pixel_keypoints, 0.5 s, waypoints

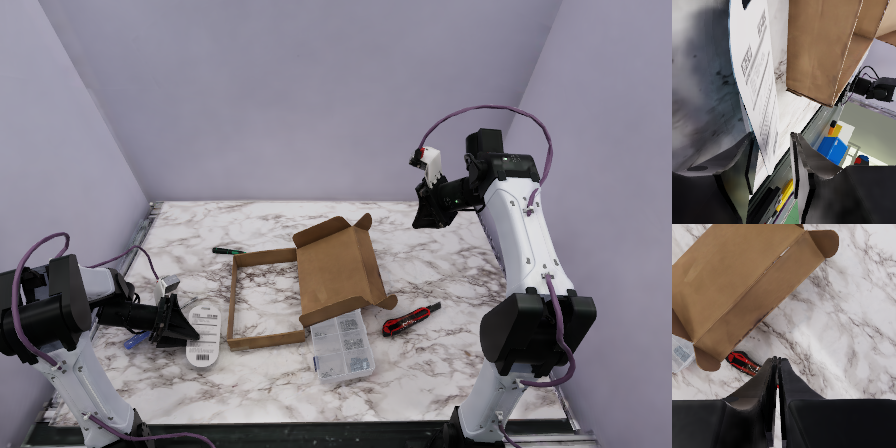R 180 -8 743, -62 17 77, 58 -56 59, 0. L -348 270 810, 83 27 49, 53 -67 -53, 24. Camera 816, 2 -70 -71

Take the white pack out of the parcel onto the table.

R631478500579498500583491500 L299659502357662503347679511
